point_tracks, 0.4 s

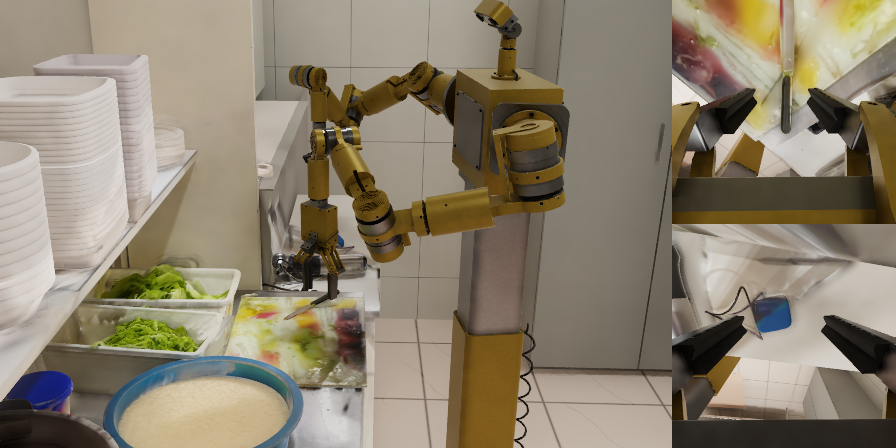R -48 -84 2424, 1 94 34, -10 -33 94, 91. L -39 166 1882, 1 94 34, -75 -22 62, 67. Camera 842, 0 -94 -34
0: (320.0, 160.4, 2.384)
1: (322.3, 202.8, 2.372)
2: (319.4, 192.2, 2.476)
10: (319.4, 246.2, 1.841)
11: (307.1, 287.0, 1.909)
12: (333.5, 296.8, 1.856)

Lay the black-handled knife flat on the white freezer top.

0: (320.0, 160.3, 2.384)
1: (322.2, 202.8, 2.372)
2: (319.4, 192.2, 2.476)
10: (319.6, 245.9, 1.844)
11: (307.3, 286.8, 1.912)
12: (333.6, 296.5, 1.858)
